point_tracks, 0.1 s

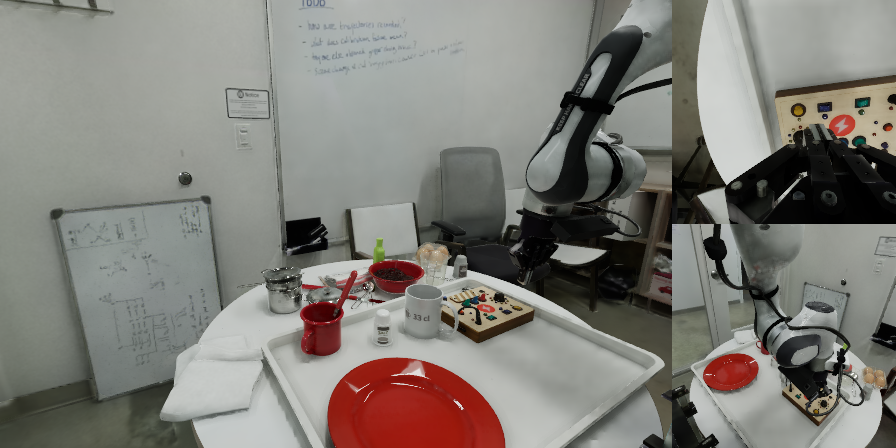R 426 122 749, -3 92 40, -94 10 -32, 0. Camera 440, -2 -97 -26
0: (538.4, 229.5, 0.702)
1: (527.2, 277.0, 0.753)
2: (520.4, 278.4, 0.746)

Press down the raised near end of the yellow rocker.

0: (532.4, 242.4, 0.732)
1: (521.5, 286.8, 0.784)
2: (515.0, 288.3, 0.778)
